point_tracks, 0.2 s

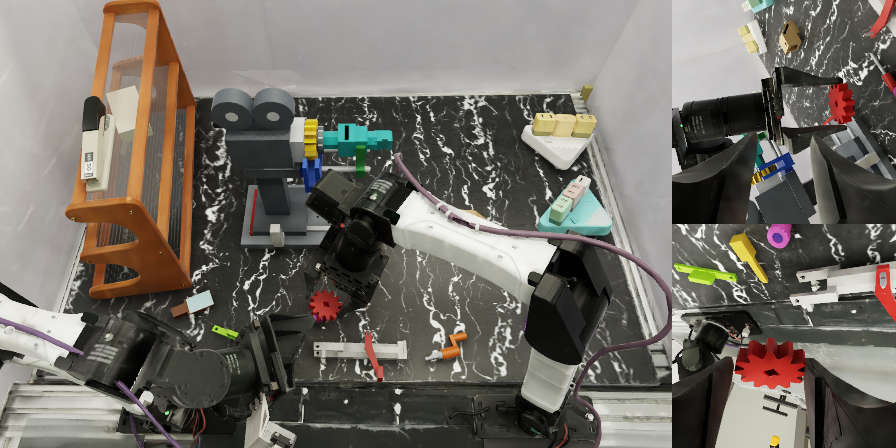R -12 123 827, -27 55 79, 88 47 -3, 54. L -48 149 686, 84 -2 54, -42 59 68, 39. Camera 921, -4 -52 -85
0: (350.3, 263.7, 0.732)
1: (308.9, 288.9, 0.828)
2: (348.7, 310.3, 0.826)
10: (214.6, 347.2, 0.622)
11: (292.6, 342.9, 0.706)
12: (308.9, 323.5, 0.666)

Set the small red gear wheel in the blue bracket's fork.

0: (365.1, 260.0, 0.702)
1: (322.1, 294.2, 0.788)
2: (340.5, 303.1, 0.792)
10: (229.5, 346.3, 0.641)
11: (302.0, 343.9, 0.728)
12: (319.7, 325.6, 0.688)
